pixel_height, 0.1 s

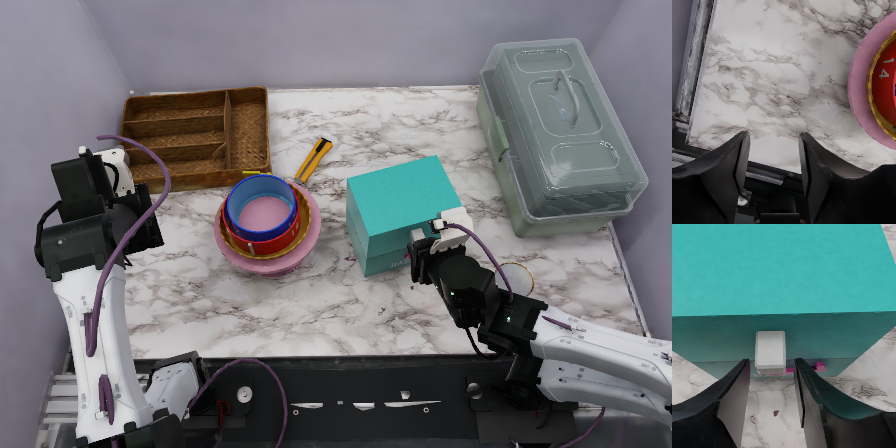R 149 791 395, -28 25 93, 96 0 29, 34. L -336 704 370, -18 77 61, 96 0 28, 39. Camera 956, -1 88 48, 100 1 0

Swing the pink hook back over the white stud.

R430261157498502499501 L138234253500500500501
